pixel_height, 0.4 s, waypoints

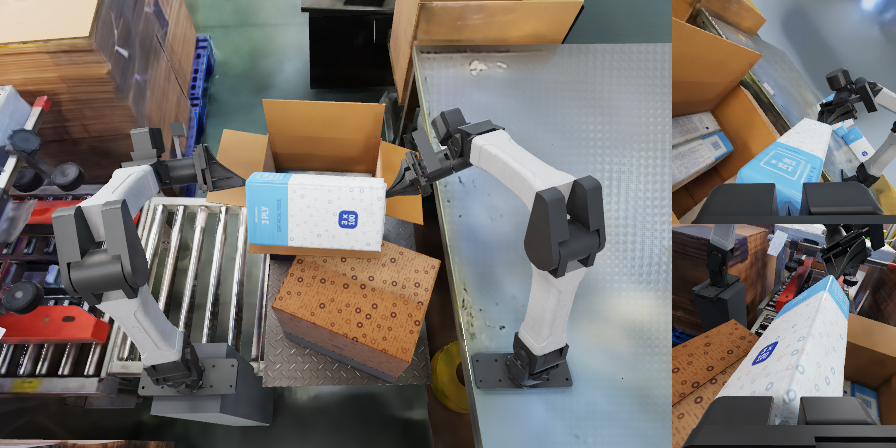R 124 757 488, -89 40 -22, -29 -13 95, 0. L -209 734 502, 94 16 30, 31 -75 -58, 0. Camera 1212, 0 88 48, 100 0 0

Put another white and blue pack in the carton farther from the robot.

R376178433535495507500 L258178427526508512500
